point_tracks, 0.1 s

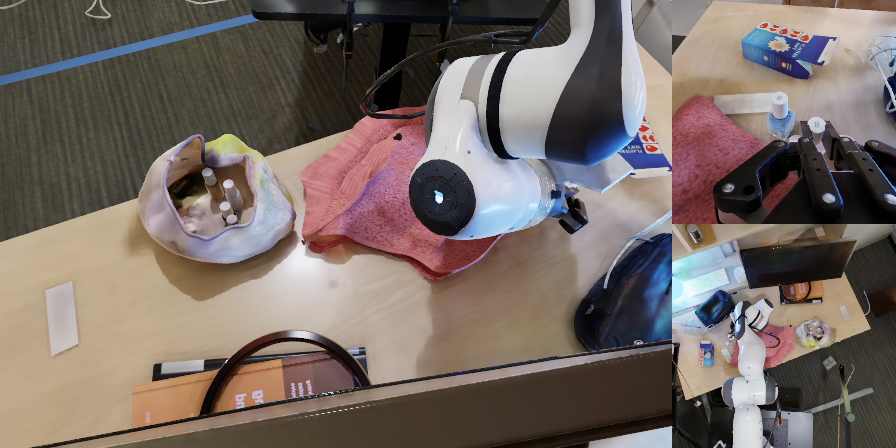R 332 -52 642, 70 -9 71, 49 78 -38, 17. Camera 607, 1 -45 -89
0: (533.6, 191.2, 0.557)
1: (556.0, 178.8, 0.649)
2: (573.7, 198.1, 0.635)

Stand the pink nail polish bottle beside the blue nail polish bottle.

0: (533.9, 192.9, 0.557)
1: (559.9, 184.7, 0.646)
2: (569.5, 195.0, 0.639)
